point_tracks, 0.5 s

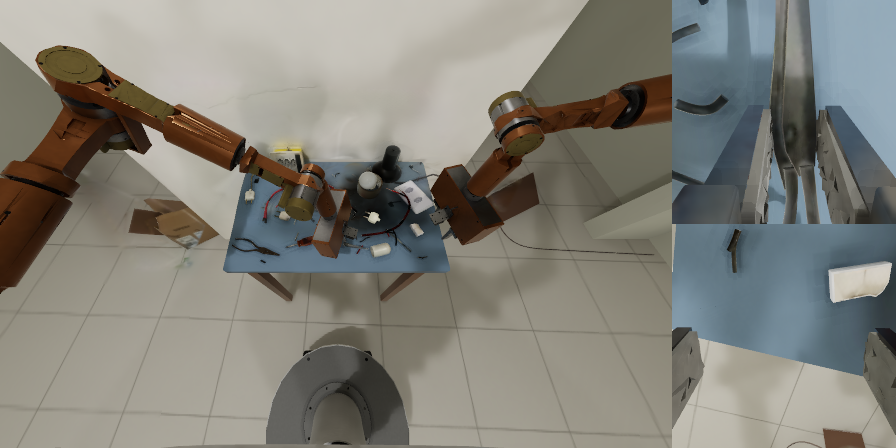R 279 8 567, 1 46 89, -26 -86 45, 49. L 19 54 635, 22 51 83, -28 85 -45, 12. Base. Head 0 62. Camera 640, 0 -47 -88
0: (464.7, 201.8, 0.461)
1: (447.3, 238.3, 0.552)
2: (435.0, 216.0, 0.583)
10: (332.7, 220.9, 0.536)
11: (340.9, 246.9, 0.628)
12: (343.7, 237.4, 0.642)
base: (0.000, 0.000, 0.000)
head: (0.001, 1.083)

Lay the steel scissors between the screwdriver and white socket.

0: (464.8, 201.8, 0.461)
1: (447.3, 238.3, 0.552)
2: (435.0, 216.0, 0.583)
10: (334.4, 228.7, 0.529)
11: (343.1, 252.5, 0.623)
12: (345.2, 246.5, 0.632)
head: (0.001, 1.082)
